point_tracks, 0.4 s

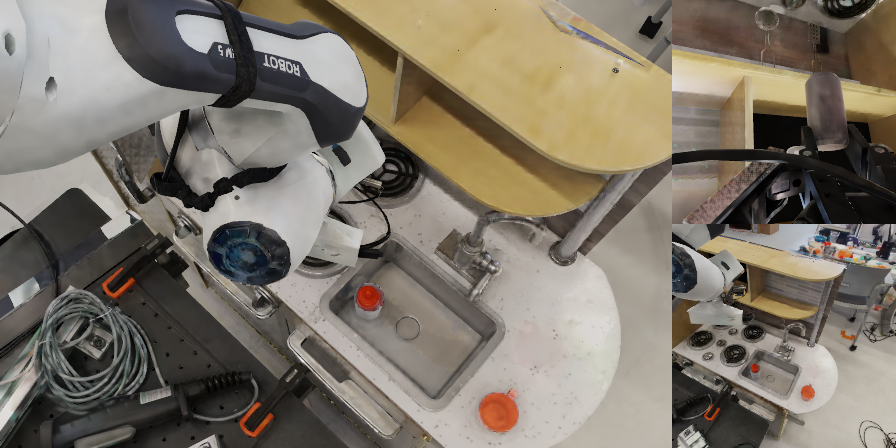R -4 -131 856, 18 -45 87, -97 -23 8, 28. Camera 1062, 0 -40 -91
0: (312.1, 151.4, 0.751)
1: (351.7, 120.2, 0.854)
2: (313.7, 111.6, 0.858)

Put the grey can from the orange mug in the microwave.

0: (299.3, 106.0, 0.776)
1: (332.9, 79.9, 0.879)
2: (317.6, 76.1, 0.881)
